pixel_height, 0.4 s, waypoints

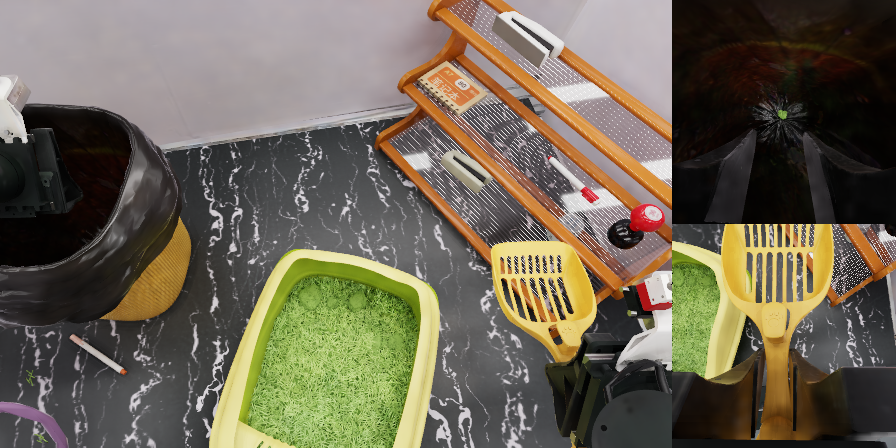R 230 445 64, -1 65 76, 100 0 1, 24. L -378 492 301, 1 72 69, 100 -3 1, 47. Camera 743, -1 89 45, 100 1 0

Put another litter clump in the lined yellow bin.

R572369298500500500476 L009150351525504502501
